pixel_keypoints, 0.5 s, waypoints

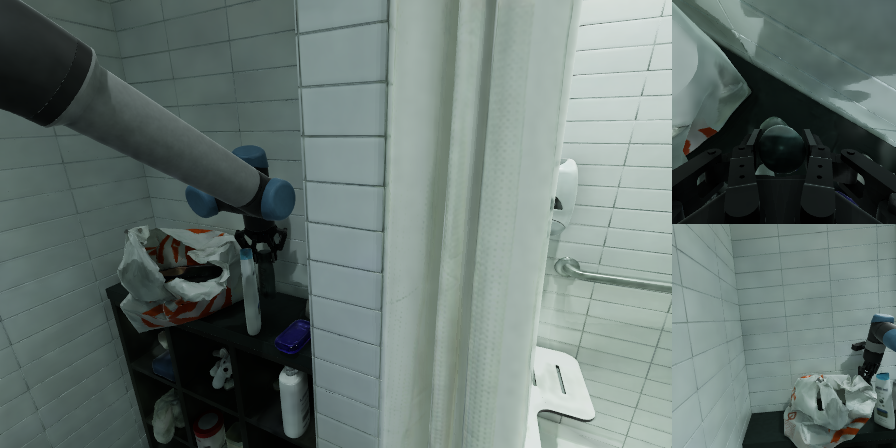R -192 88 873, -1 82 57, 100 -4 7, 36. Camera 798, -2 -95 -31

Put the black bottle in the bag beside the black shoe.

R404386406410455416418455408
